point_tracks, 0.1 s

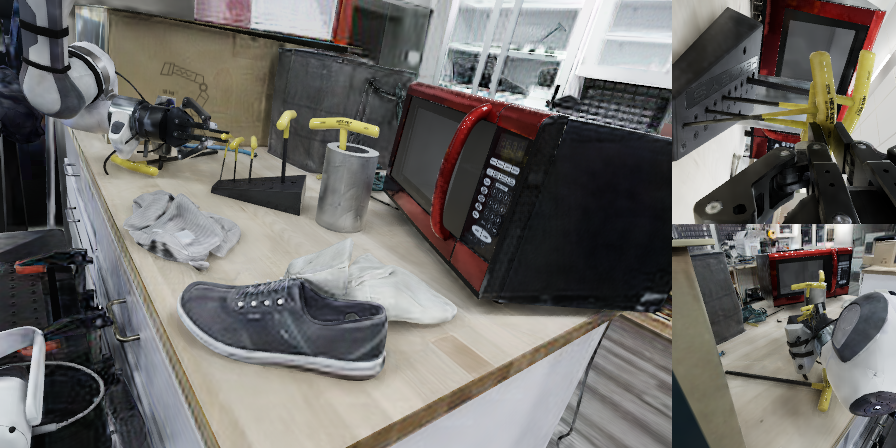R -238 -183 850, 98 19 -1, 19 -96 -23, 13. Camera 306, 17 -91 -37
0: (165.4, 125.2, 0.851)
1: (220.8, 144.0, 0.854)
2: (222.8, 128.3, 0.847)

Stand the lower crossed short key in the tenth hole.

0: (163.1, 128.4, 0.845)
1: (219.5, 144.2, 0.847)
2: (220.4, 134.2, 0.841)
